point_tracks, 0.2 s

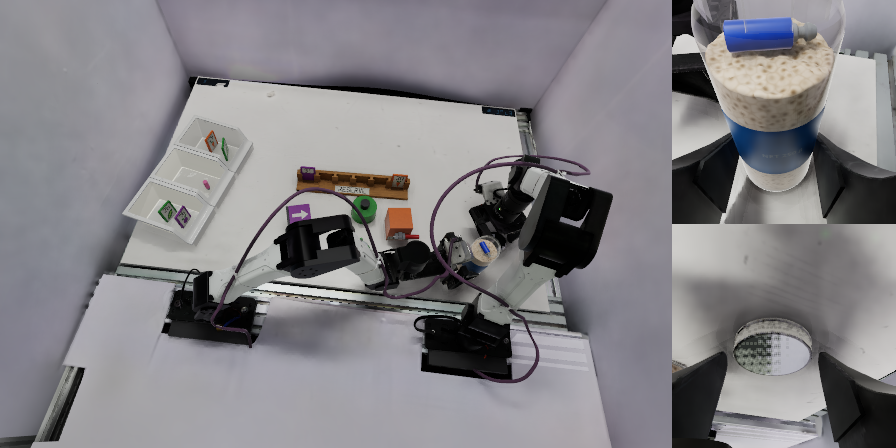R 435 46 978, -2 47 88, 94 -29 18, 74. L 339 97 912, 98 -14 12, 18 87 -45, 59. Camera 891, 2 -47 -88
0: (516.9, 219.8, 0.872)
1: (481.4, 246.2, 0.970)
2: (511.2, 235.9, 0.987)
10: (425.1, 269.8, 0.898)
11: (475.9, 277.3, 0.894)
12: (465.0, 248.3, 0.930)

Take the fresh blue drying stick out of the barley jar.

0: (522.0, 215.9, 0.845)
1: (484.7, 244.5, 0.940)
2: (515.1, 234.3, 0.958)
10: (425.1, 269.7, 0.898)
11: (473.1, 269.6, 0.904)
12: (467.7, 255.4, 0.921)
